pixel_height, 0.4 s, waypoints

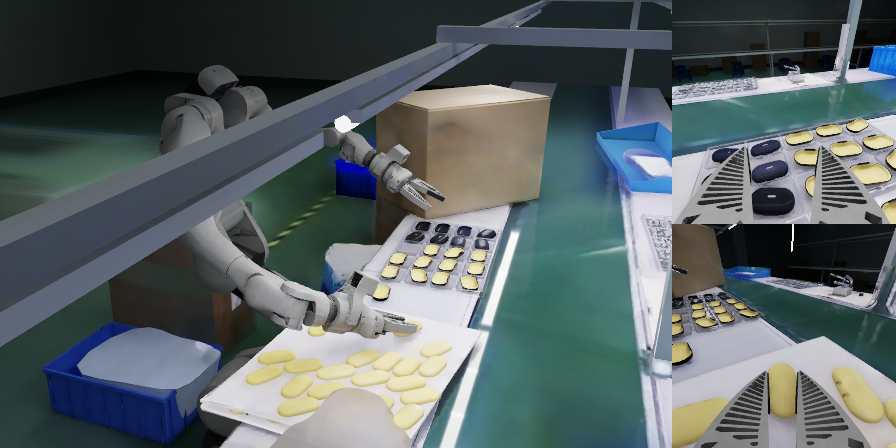R 161 750 1379, 74 42 53, 58 0 -81, 35. L 309 662 2013, 76 42 -49, -56 3 -83, 90. Camera 803, 0 34 94, 100 0 0

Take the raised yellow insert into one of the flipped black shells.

R399278124546515508490 L420200170480532471499
